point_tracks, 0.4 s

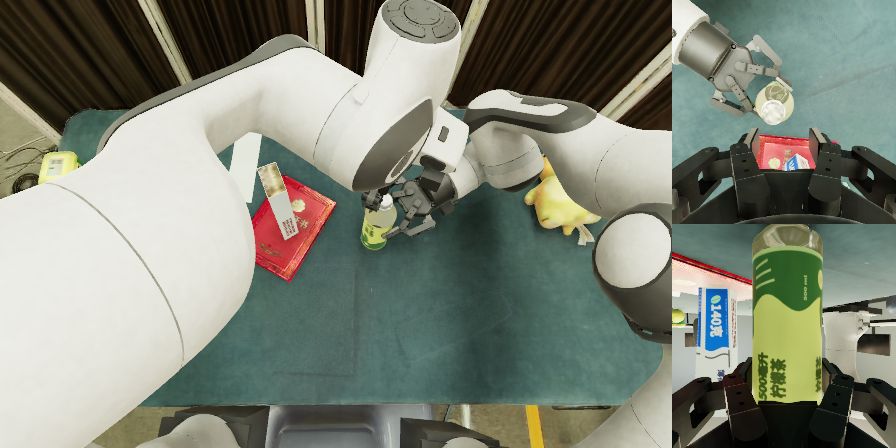R 89 -6 801, -86 52 0, 49 81 -31, 55. L 72 -58 644, 0 37 93, -39 86 -34, 47. Camera 864, 1 -36 -93
0: (430.3, 190.5, 0.801)
1: (370.2, 206.3, 0.813)
2: (389.5, 236.1, 0.790)
10: (389.6, 148.3, 0.533)
11: (372.8, 205.4, 0.633)
12: (387.1, 171.7, 0.656)

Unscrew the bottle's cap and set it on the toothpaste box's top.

0: (430.1, 192.0, 0.807)
1: (375.6, 215.6, 0.812)
2: (384.6, 229.5, 0.801)
10: (397.6, 148.8, 0.540)
11: (379.5, 204.6, 0.641)
12: (393.8, 171.2, 0.663)
